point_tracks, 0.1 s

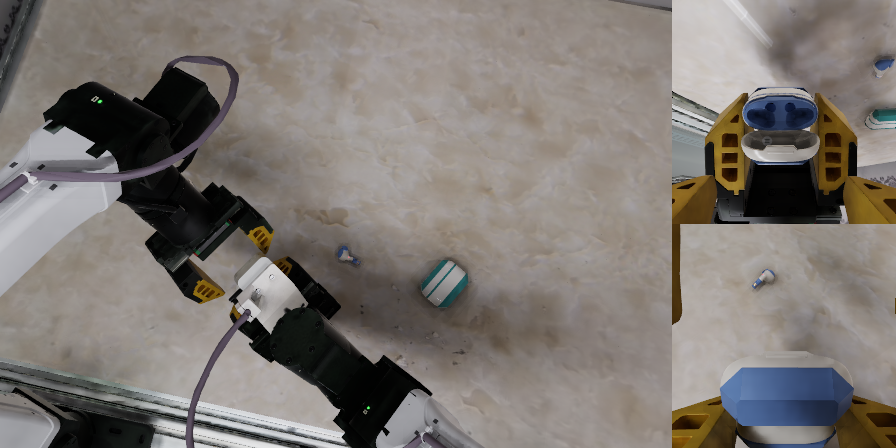R -92 76 707, -59 -46 67, 69 -71 12, 44. L -110 49 653, 44 57 69, 70 -70 12, 58. Camera 779, -1 -24 -97
0: (315.8, 345.3, 0.627)
1: (241.6, 305.4, 0.703)
2: (279.0, 267.5, 0.711)
10: (170.4, 204.4, 0.570)
11: (263.3, 243.3, 0.658)
12: (213.4, 292.0, 0.648)

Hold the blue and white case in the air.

0: (315.7, 345.5, 0.627)
1: (244.3, 302.8, 0.703)
2: (276.1, 270.5, 0.710)
10: (170.0, 203.5, 0.572)
11: (262.6, 242.5, 0.660)
12: (212.7, 290.7, 0.650)
